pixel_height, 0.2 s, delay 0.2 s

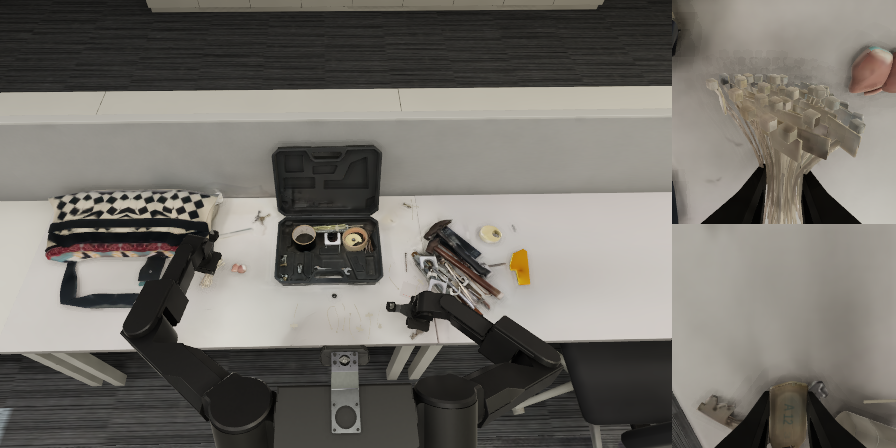R 258 1298 475, -8 99 8, 19 -6 98, 24. L -420 1258 634, 0 100 -2, 97 0 -22, 22. Camera 1306, 0 84 55, 100 -1 0

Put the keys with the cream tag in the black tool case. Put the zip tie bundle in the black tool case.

R413321007500500500476 L218256134507529502478
